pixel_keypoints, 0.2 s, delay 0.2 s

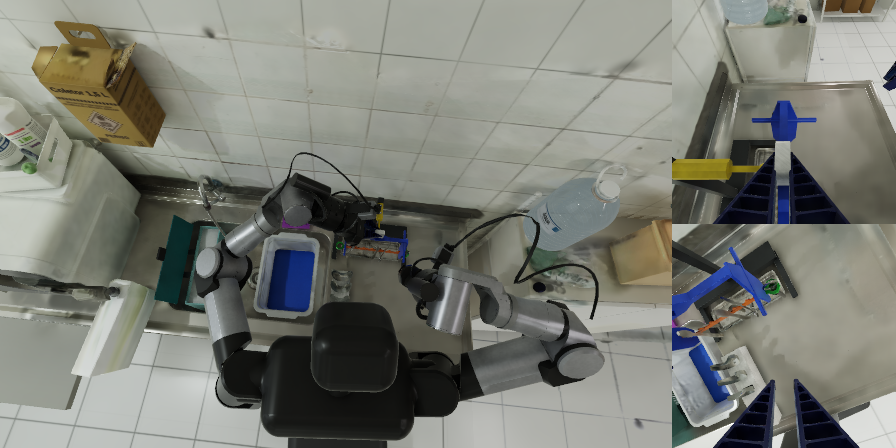R 207 157 912, -1 1 100, 82 57 0, 18. L 124 27 958, 83 30 47, -12 92 -37, 12. Camera 1326, 1 -37 -93

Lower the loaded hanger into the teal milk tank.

R587598500 L509497493543521495543510490
